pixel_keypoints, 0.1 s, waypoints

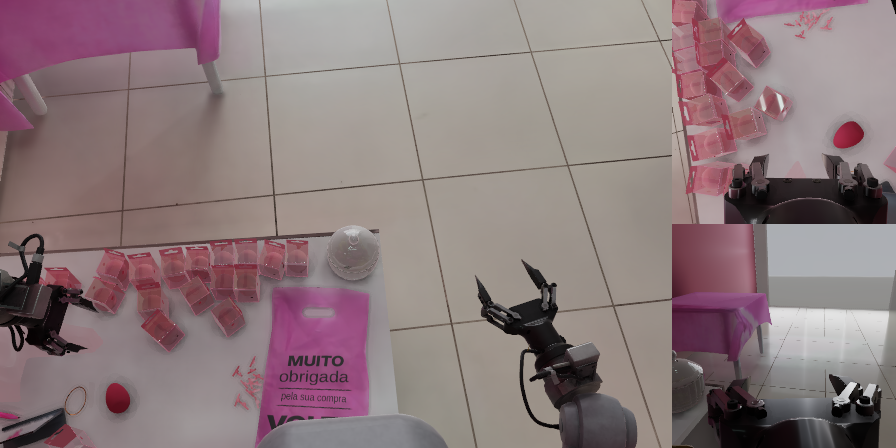R 286 81 1038, -30 -71 64, 95 -29 12, 88. L -409 174 985, 24 37 90, -14 93 -34, 59. Camera 1116, -1 -44 -90

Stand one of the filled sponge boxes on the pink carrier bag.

L244619531273683527294623525
